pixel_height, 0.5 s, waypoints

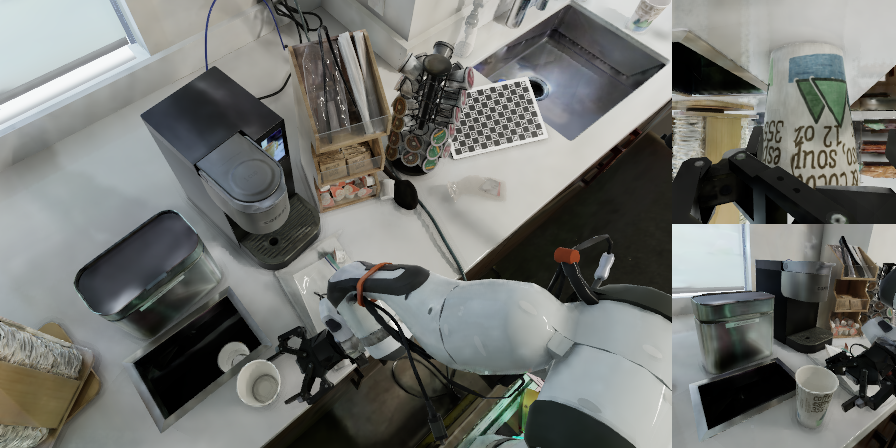R -119 945 116, -81 40 -43, 46 -1 -89, 84. Camera 1015, 0 89 46, 100 0 0

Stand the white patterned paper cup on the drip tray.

R265385058502500498501
